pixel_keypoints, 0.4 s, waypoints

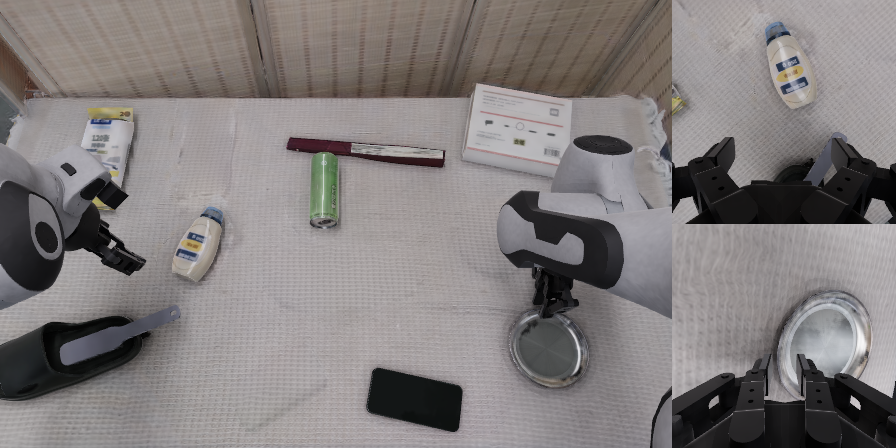R 366 140 829, 6 74 67, 5 67 -74, 24. L -335 34 731, 12 30 95, 75 59 -28, 85. Camera 861, -1 -40 -92

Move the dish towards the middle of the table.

R723556512700611510708637516 L236497500308564499265502501
